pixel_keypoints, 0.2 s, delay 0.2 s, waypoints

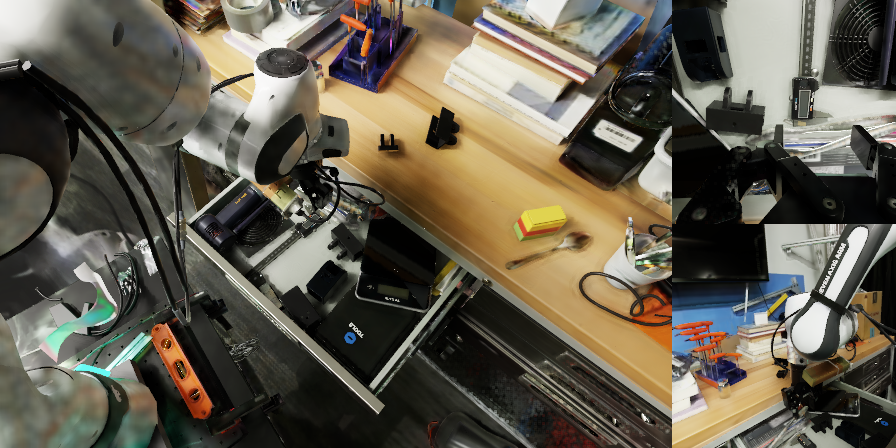R -61 -55 860, 2 46 89, -71 -62 34, 63. Camera 1052, -2 -47 -88

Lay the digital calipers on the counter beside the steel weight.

R465405509485478506456439508
